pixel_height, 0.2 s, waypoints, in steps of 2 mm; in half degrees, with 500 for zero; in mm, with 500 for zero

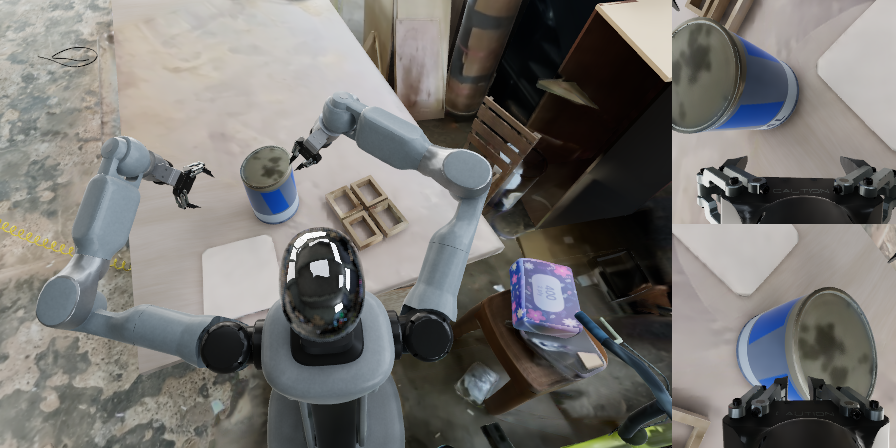R -140 896 758, -52 85 13, -69 -50 52, 23. L -408 923 676, 34 89 29, -39 41 -83, 101. Camera 1937, 0 86 52, 100 1 0

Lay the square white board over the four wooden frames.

R295180517496504497477 L200208495494494500500
